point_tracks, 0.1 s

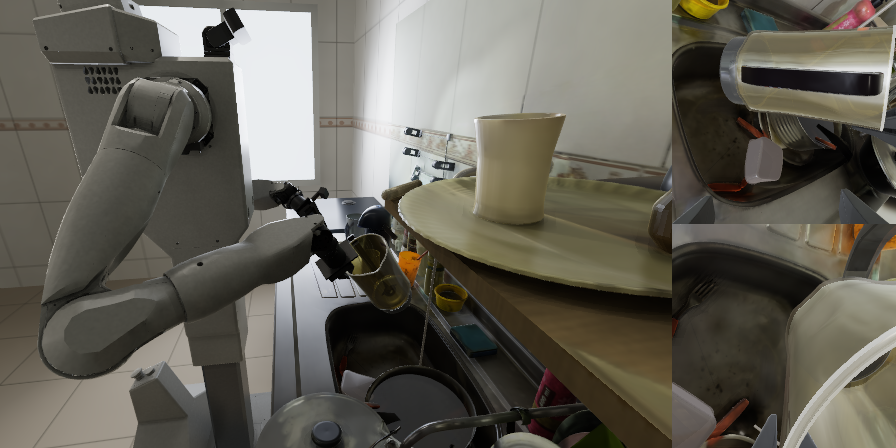R 34 139 901, 38 56 74, 80 -59 3, 6. L -46 2 1122, 68 57 -46, -25 -41 -88, 60. Camera 784, 0 -94 -34
0: (331.4, 252.9, 0.812)
1: (344.8, 277.1, 0.900)
2: (352.2, 271.5, 0.901)
10: (300.6, 205.7, 1.177)
11: (319.3, 219.8, 1.087)
12: (325.8, 229.3, 1.157)

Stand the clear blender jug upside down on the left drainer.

0: (329.3, 255.9, 0.807)
1: (347.2, 274.1, 0.901)
2: (352.2, 268.8, 0.901)
10: (302.8, 207.8, 1.179)
11: (320.5, 219.6, 1.082)
12: (326.5, 231.9, 1.147)
